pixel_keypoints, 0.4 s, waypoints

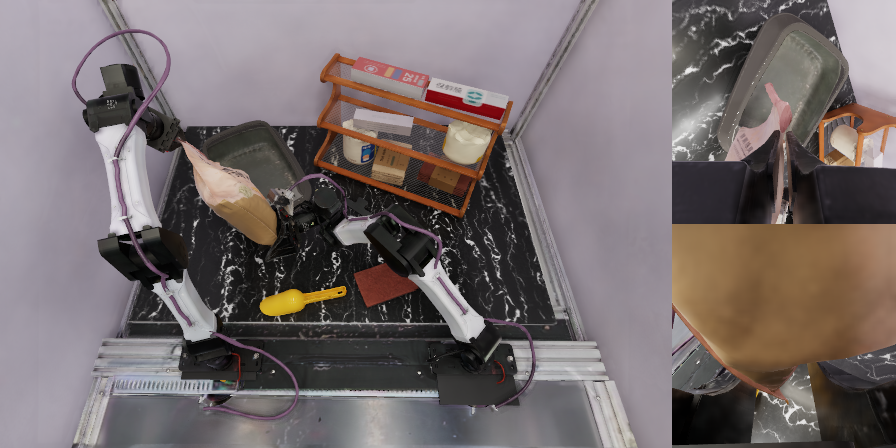R -180 67 941, -85 43 -31, -51 -50 70, 41. L -373 -198 866, -15 -11 98, 47 -88 -3, 6. Camera 948, -2 -51 -86

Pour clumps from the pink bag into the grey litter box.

R479480452441519449432503446 L338372557350390550347400547
